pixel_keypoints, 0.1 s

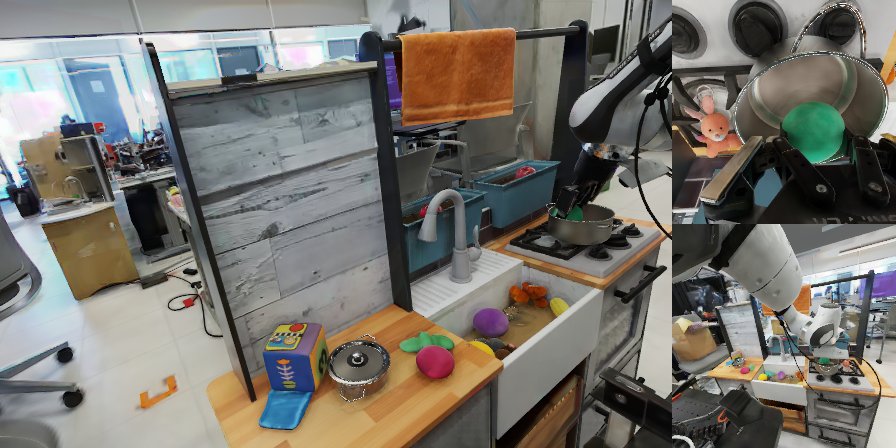R 552 -17 851, -7 79 61, -85 27 -45, 56. Camera 538, -14 -93 -33

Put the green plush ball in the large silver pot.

R752426510732487500723494522
